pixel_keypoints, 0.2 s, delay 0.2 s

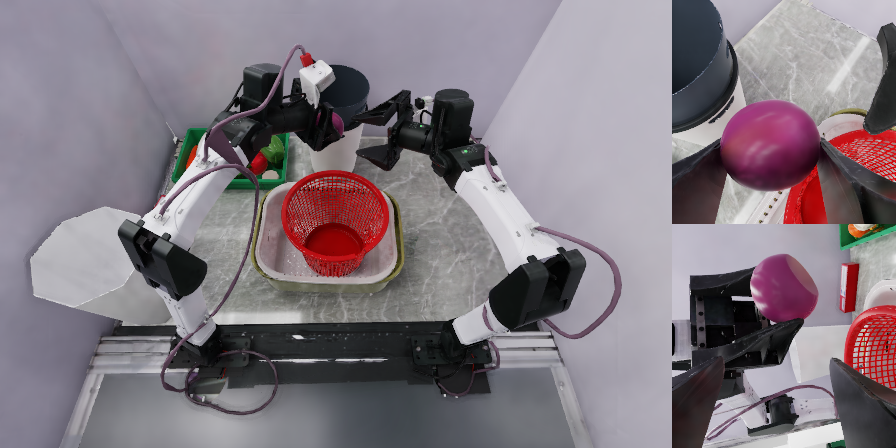R 55 -195 670, -82 -36 45, 16 61 78, 86. L -18 -225 706, 75 -31 59, 60 69 -41, 67. Camera 864, 2 -51 -86

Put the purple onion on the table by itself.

R554378547504330550510386537 L448365505498364518486347495
